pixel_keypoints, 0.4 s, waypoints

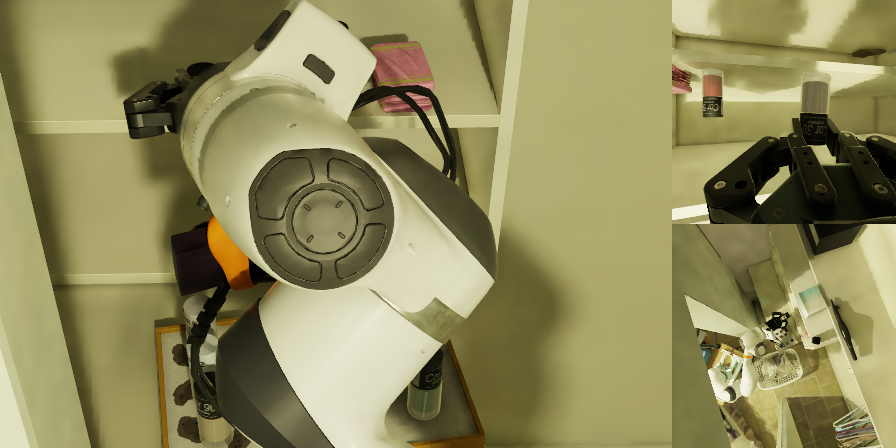R -102 -110 808, -28 -32 90, -95 19 -23, 27. Camera 1504, -1 -77 -63

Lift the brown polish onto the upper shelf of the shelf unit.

R384256563372215551348220560
